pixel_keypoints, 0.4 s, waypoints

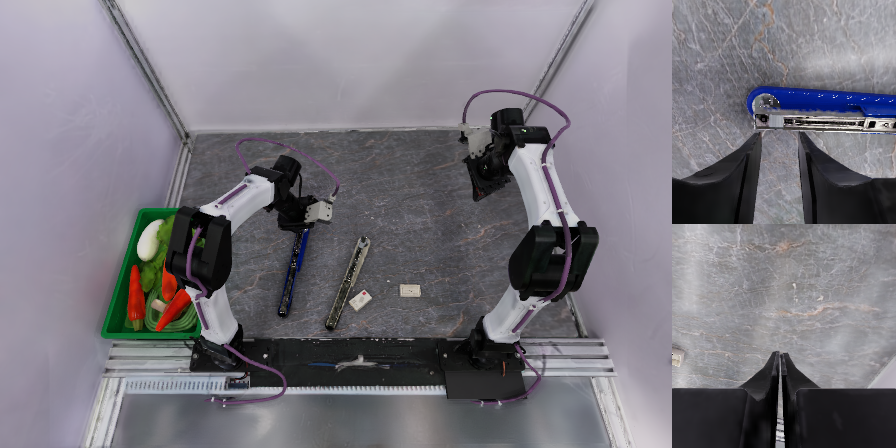R 354 -76 931, -9 19 98, 94 -32 15, 0. L -101 3 1034, 42 41 81, -13 91 -40, 26. Camera 963, -3 -49 -87

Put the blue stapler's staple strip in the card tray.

R664433500 L444478518465515519467497515
